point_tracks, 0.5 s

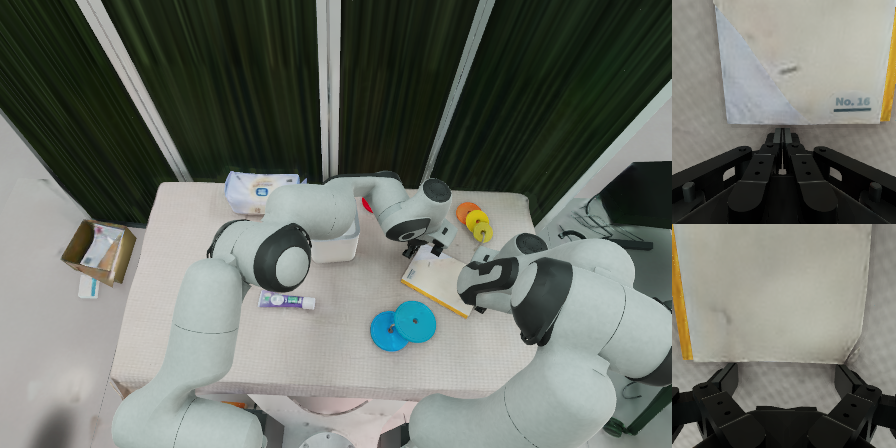R 424 204 1212, -1 48 88, 55 -73 41, 85. L 227 79 1266, -2 48 88, -55 73 -41, 1. Camera 1163, 1 -48 -88
0: (498.9, 280.0, 1.107)
1: (476.7, 310.3, 1.191)
2: (491.6, 281.0, 1.233)
10: (419.8, 232.0, 1.161)
11: (410.3, 253.3, 1.261)
12: (413.7, 248.0, 1.270)

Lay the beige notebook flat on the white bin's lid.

0: (497.3, 277.1, 1.104)
1: (475.1, 307.7, 1.188)
2: (490.2, 278.4, 1.231)
10: (423.3, 232.8, 1.153)
11: (413.9, 254.2, 1.254)
12: (417.0, 249.1, 1.262)
